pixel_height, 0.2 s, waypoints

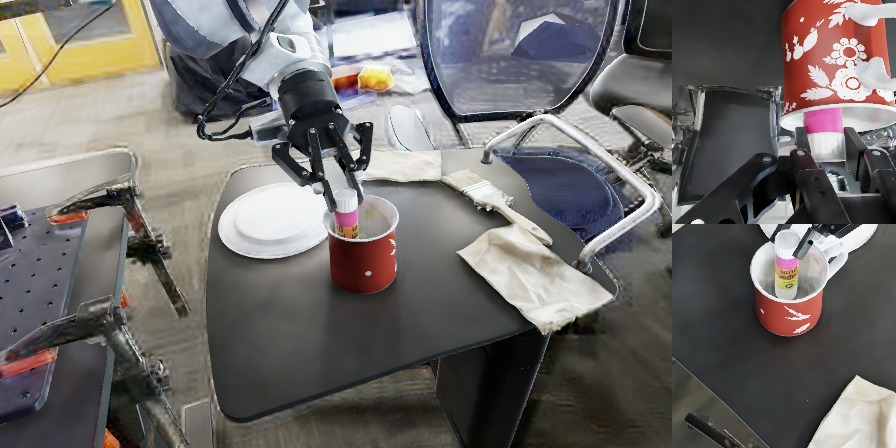R -15 315 453, 27 58 -77, 94 0 33, 29. Camera 431, -5 62 78, 100 8 0

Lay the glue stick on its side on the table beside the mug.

R345163168500499501471
